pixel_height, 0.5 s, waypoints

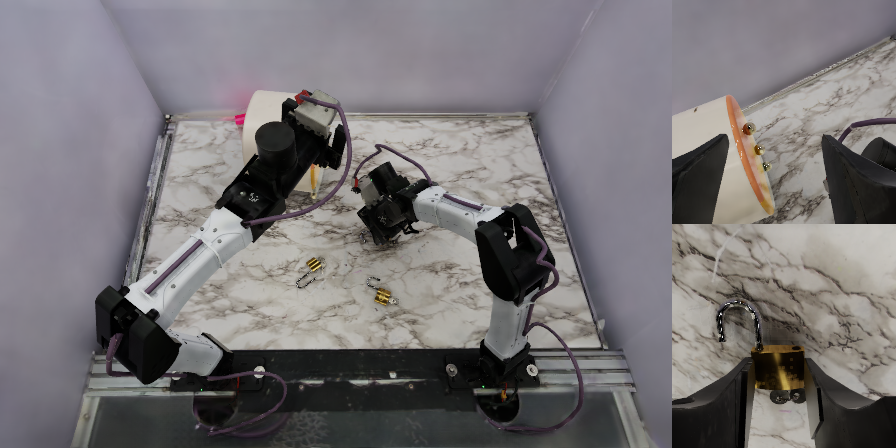R 122 932 490, -28 92 26, 73 2 69, 37. L -12 589 546, 47 3 88, 87 14 -47, 70. Camera 962, 0 87 49, 100 0 0

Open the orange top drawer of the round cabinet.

R395260094458563532463 L356098356534463572479
